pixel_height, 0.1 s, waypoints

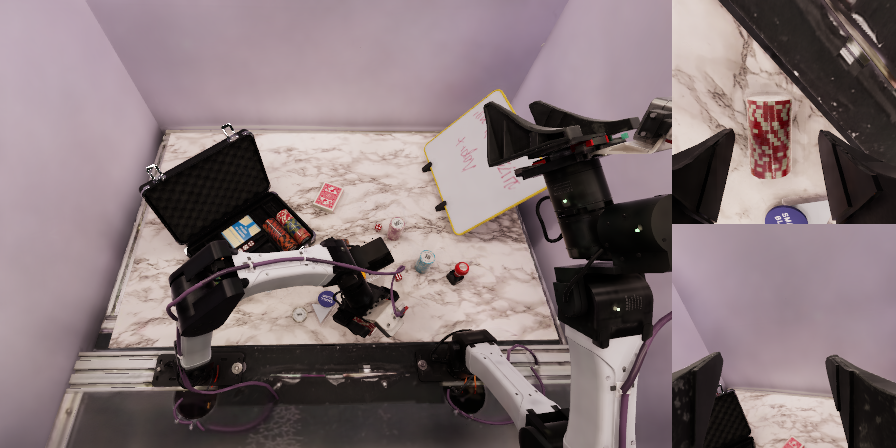R 244 308 358, -27 -42 86, 88 24 40, 83. L 92 830 230, 45 78 -44, -67 -2 -74, 66. Camera 889, 2 86 51, 100 -2 0

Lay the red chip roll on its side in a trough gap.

R520110580 L367317067501498497499
